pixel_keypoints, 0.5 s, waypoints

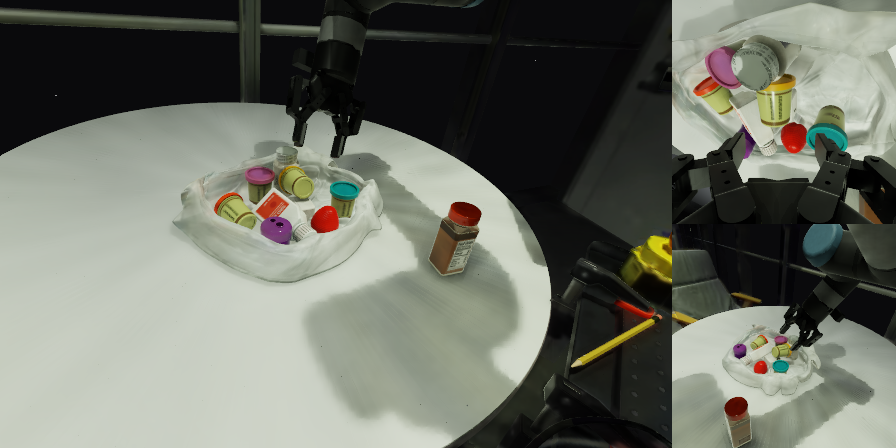R -29 -132 647, -22 98 4, 83 16 53, 62. Camera 383, 12 -81 -57

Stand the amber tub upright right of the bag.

R487275514449370511494391514
